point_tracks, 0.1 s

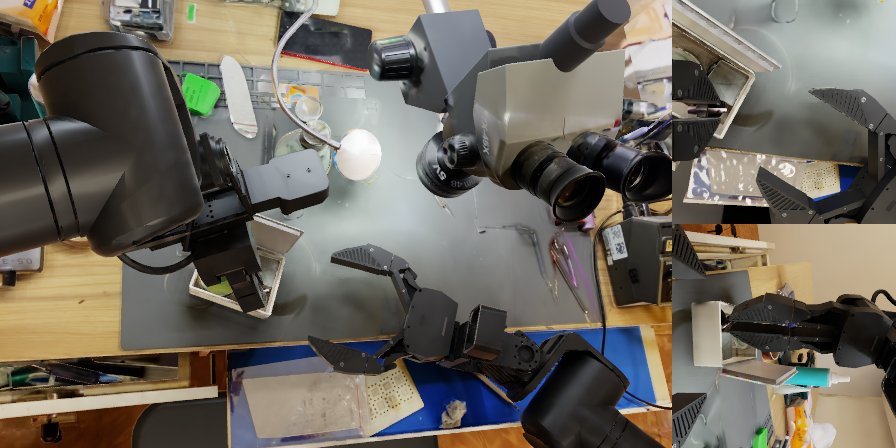R -30 88 694, -96 -26 6, 26 -90 34, 100. L -100 78 669, 6 45 89, 29 85 -45, 14. Camera 719, 26 -27 -93
0: (406.1, 321.0, 0.687)
1: (297.7, 342.5, 0.674)
2: (324.6, 250.2, 0.715)
10: (228.8, 247.5, 0.563)
11: (255.4, 302.2, 0.662)
12: (249.2, 276.8, 0.677)

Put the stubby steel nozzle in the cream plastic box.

0: (406.0, 320.9, 0.687)
1: (297.6, 342.2, 0.674)
2: (324.6, 250.1, 0.715)
10: (229.3, 248.7, 0.562)
11: (257.2, 308.8, 0.658)
12: (248.7, 273.1, 0.680)
